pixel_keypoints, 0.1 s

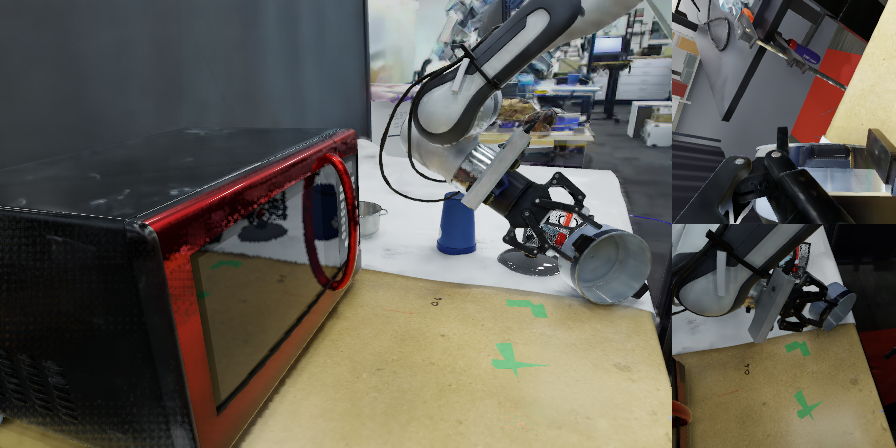R 383 28 690, 72 60 -35, -58 80 18, 60. Camera 394, -4 -94 -35

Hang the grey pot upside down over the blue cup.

R677462503761496502725559503
